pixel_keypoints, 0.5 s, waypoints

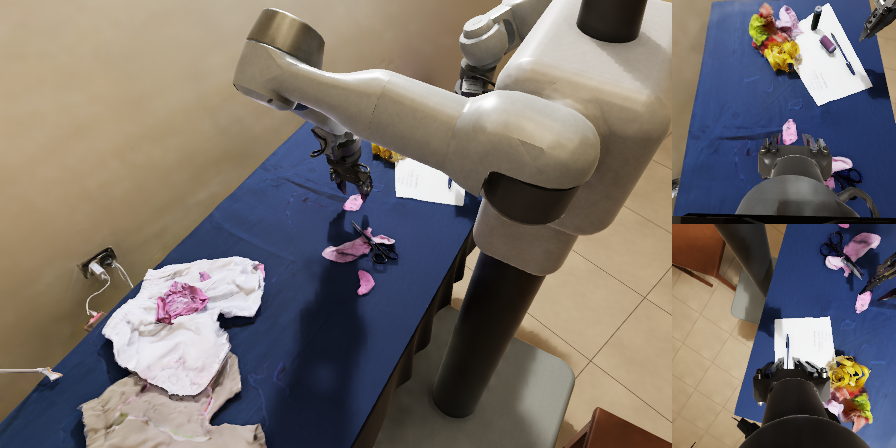R 302 -178 1288, 1 65 76, -98 -16 14, 20. L 46 -69 1258, 14 47 87, 86 38 -34, 55. Camera 935, 0 -66 -75

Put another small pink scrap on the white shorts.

R628336500629396500610393500 L512428517531476516504459515
